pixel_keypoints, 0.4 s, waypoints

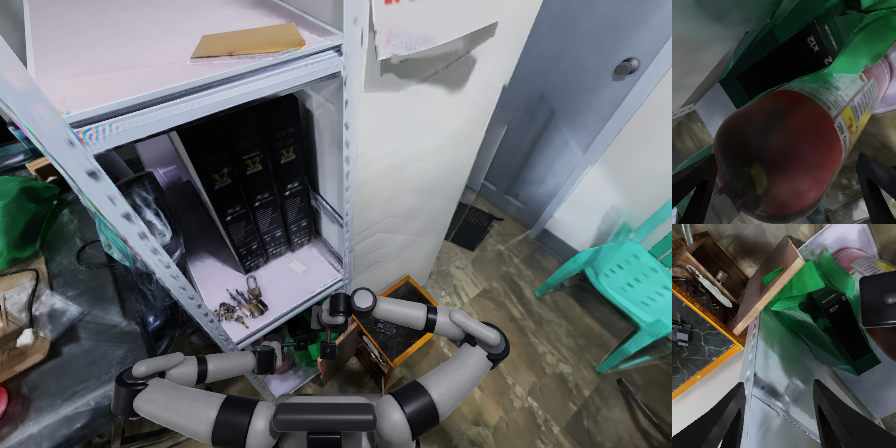R -18 311 936, 0 56 83, -100 -3 2, 43. L -197 383 1062, 0 9 100, -2 100 -9, 89. Camera 1579, -2 -64 -76

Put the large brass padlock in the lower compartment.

R463590380475608406450615389
